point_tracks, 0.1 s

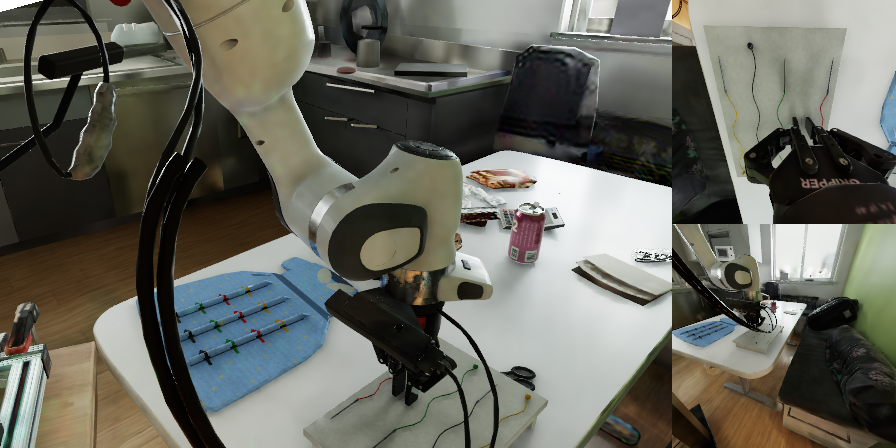R 95 228 705, -1 90 44, -67 -33 66, 20. Camera 572, 0 -90 -44
0: (411.3, 318.9, 0.652)
1: (416.5, 398.6, 0.692)
2: (394.1, 382.6, 0.718)

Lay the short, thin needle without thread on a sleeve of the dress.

0: (411.5, 319.4, 0.653)
1: (411.1, 394.7, 0.699)
2: (399.8, 386.7, 0.713)
